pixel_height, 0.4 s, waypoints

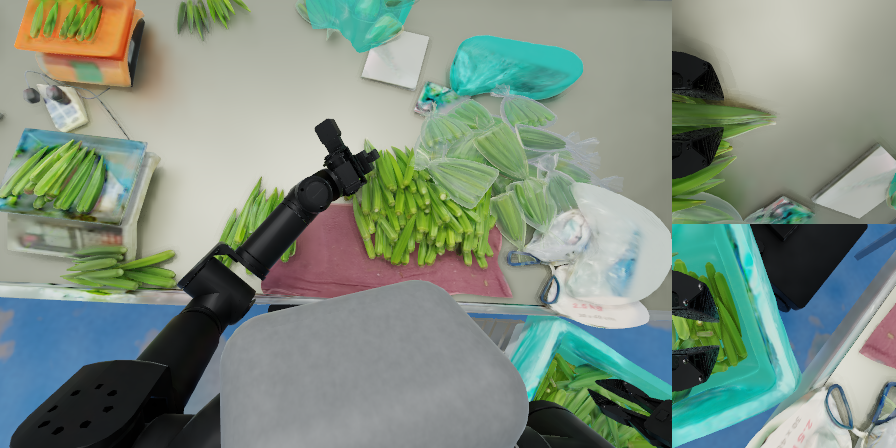R 595 789 -171, -24 93 29, 78 0 62, 23. L 92 833 430, 31 76 57, 81 -53 26, 27. Camera 862, 0 96 27, 100 0 0

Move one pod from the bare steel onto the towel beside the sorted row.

R597389073500500500501 L368158023500499500485
